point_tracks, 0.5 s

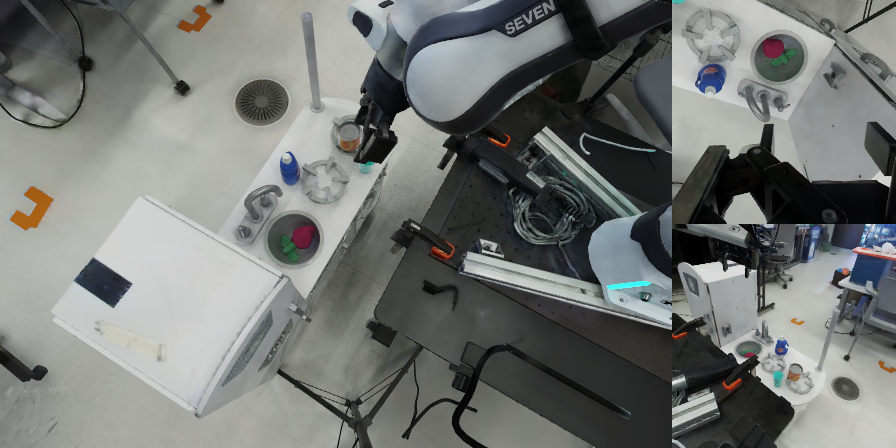R 40 -133 634, -28 41 87, -3 90 -43, 70. Camera 1060, 0 -28 -96
0: (391.1, 86.5, 0.529)
1: (361.0, 117.7, 0.653)
2: (360.9, 163.7, 0.614)

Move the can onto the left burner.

0: (415.4, 80.8, 0.621)
1: (375.4, 105.3, 0.742)
2: (377.3, 151.7, 0.693)
